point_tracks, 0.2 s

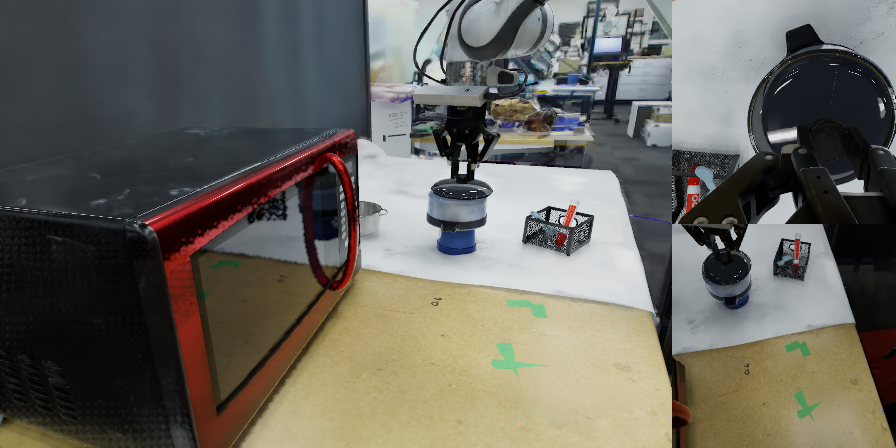R 258 -102 904, 4 93 35, -72 -22 66, 31. Camera 394, -4 -94 -35
0: (466.4, 113.9, 0.862)
1: (474.0, 175.8, 0.887)
2: (451.3, 172.1, 0.921)

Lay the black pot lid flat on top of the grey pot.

0: (462.2, 115.6, 0.867)
1: (463.5, 176.0, 0.902)
2: (454.8, 174.7, 0.915)
